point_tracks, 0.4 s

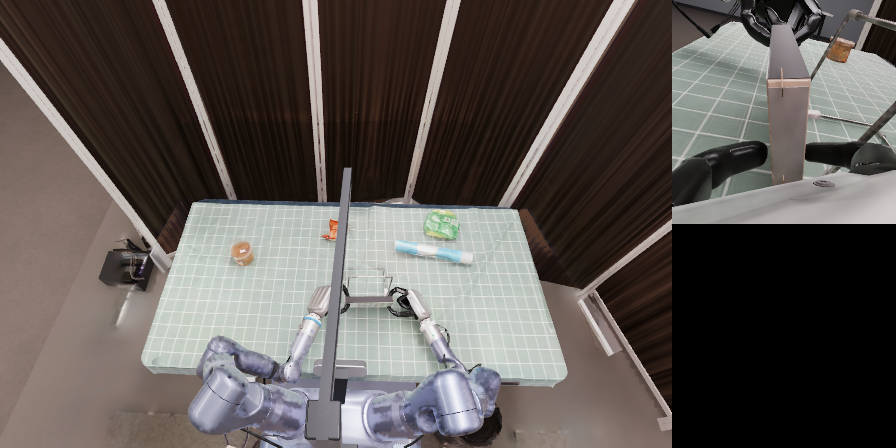R 181 272 1280, -97 7 25, 3 -93 37, 23, tips 5 101 108, -6 124 136, -12 84 79, -28 86 69, -45 90 61. L 43 257 1245, 91 15 39, -1 -93 37, 16, tips -7 98 110, 11 118 140, 15 85 84, 32 86 77, 52 89 73. Camera 1269, -2 -57 -82
0: (424.4, 302.6, 1.250)
1: (388.7, 309.5, 1.272)
2: (388.5, 296.7, 1.288)
3: (0.005, 0.101, 0.108)
4: (-0.006, 0.124, 0.136)
5: (-0.012, 0.084, 0.079)
6: (-0.028, 0.086, 0.069)
7: (-0.045, 0.090, 0.061)
10: (315.4, 298.4, 1.198)
11: (348.6, 295.5, 1.252)
12: (348.9, 306.4, 1.238)
13: (-0.007, 0.098, 0.110)
14: (0.011, 0.118, 0.140)
15: (0.015, 0.085, 0.084)
16: (0.032, 0.086, 0.077)
17: (0.052, 0.089, 0.073)

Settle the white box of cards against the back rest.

0: (432.8, 301.6, 1.244)
1: (396.9, 311.2, 1.262)
2: (396.3, 293.3, 1.285)
3: (0.004, 0.099, 0.111)
4: (-0.006, 0.127, 0.137)
10: (315.0, 297.1, 1.201)
11: (348.5, 297.2, 1.249)
12: (348.6, 303.2, 1.241)
